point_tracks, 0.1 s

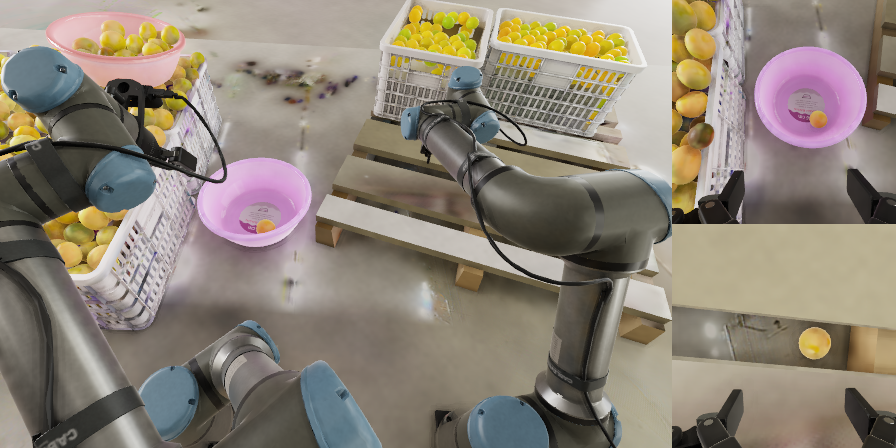R 343 -196 1104, 9 51 85, 97 14 -19, 87. L -334 -106 689, 1 17 99, 100 6 -2, 88. Camera 911, 2 -63 -78
0: (449.9, 135.7, 1.001)
1: (425.7, 161.3, 1.114)
2: (460.0, 164.9, 1.094)
10: (134.4, 147.9, 0.571)
11: (195.9, 172.9, 0.688)
12: (142.8, 169.6, 0.690)

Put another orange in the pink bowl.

0: (462.2, 141.2, 1.042)
1: (438.1, 164.7, 1.157)
2: (471.4, 170.6, 1.130)
